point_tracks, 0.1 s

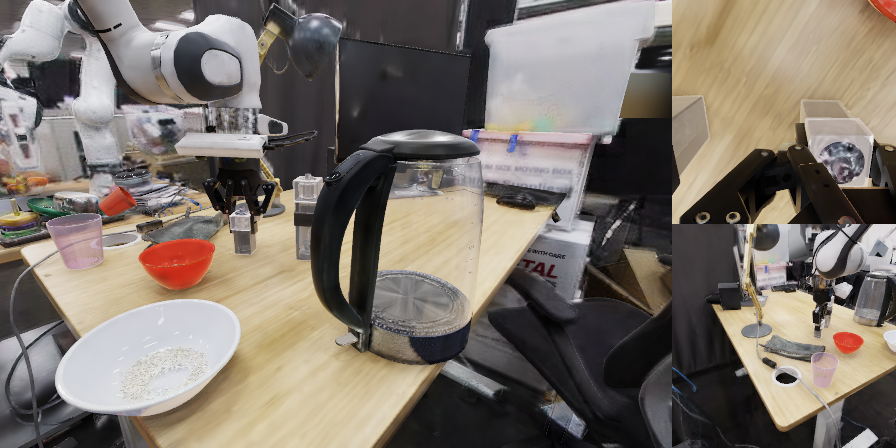R -178 6 633, -3 95 32, -99 -6 10, 38. Camera 268, 2 -95 -32
0: (239.4, 164.3, 0.595)
1: (258.2, 228.0, 0.630)
2: (229.1, 226.2, 0.636)

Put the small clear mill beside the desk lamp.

0: (237.7, 148.0, 0.593)
1: (247.6, 212.1, 0.630)
2: (237.5, 211.6, 0.632)
